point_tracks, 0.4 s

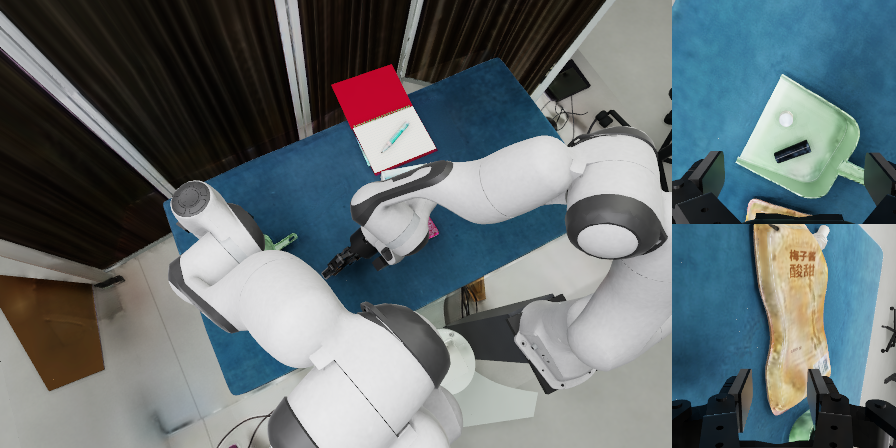R -9 123 1081, -65 60 46, -50 12 -86, 35. L -247 48 1012, 0 28 96, 55 -80 23, 85. Camera 1135, 0 -29 -96
0: (363.6, 244.3, 1.025)
1: (337.7, 268.6, 1.104)
2: (327.0, 273.1, 1.057)
10: (222.6, 230.9, 0.897)
11: (248.2, 226.6, 1.024)
12: (222.2, 261.3, 1.000)

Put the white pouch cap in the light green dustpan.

0: (375.1, 236.1, 0.992)
1: (352.2, 261.2, 1.089)
2: (333.2, 269.0, 1.005)
10: (221.9, 230.9, 0.891)
11: (248.2, 227.6, 1.018)
12: (221.8, 262.4, 0.992)
